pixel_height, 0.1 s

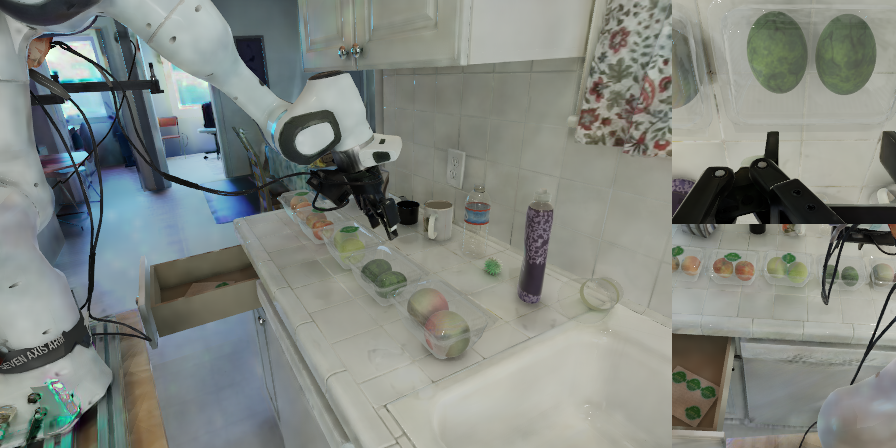R 85 337 760, 31 94 15, -43 0 90, 67. Camera 489, -2 38 92, 100 6 0

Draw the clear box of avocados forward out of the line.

R412233126499500501501
